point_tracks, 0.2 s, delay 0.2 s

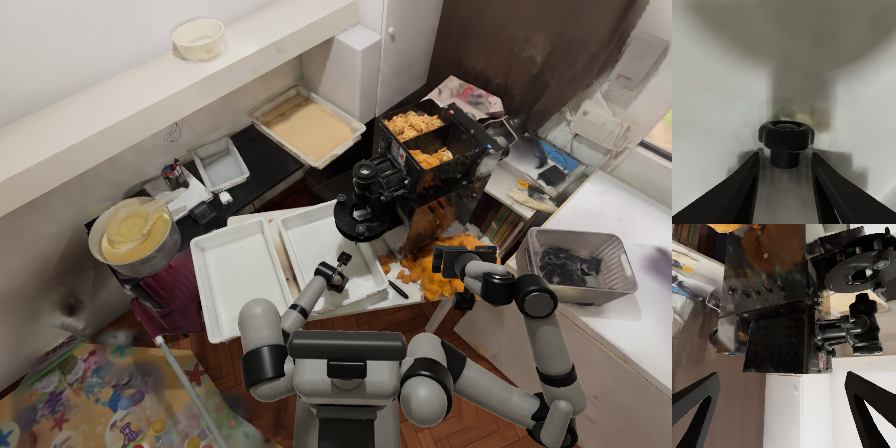R 288 61 862, 7 -30 95, -100 -1 7, 89. L 6 228 1403, 18 29 94, 85 43 -30, 37. Camera 1324, -2 -54 -84
0: (471.7, 271.2, 0.748)
1: (480.6, 250.1, 0.858)
2: (433.7, 249.3, 0.865)
10: (331.3, 278.1, 1.291)
11: (343.7, 286.4, 1.395)
12: (331.2, 279.4, 1.412)

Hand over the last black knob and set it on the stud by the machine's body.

10: (331.8, 277.2, 1.292)
11: (344.3, 285.7, 1.395)
12: (332.1, 278.5, 1.413)
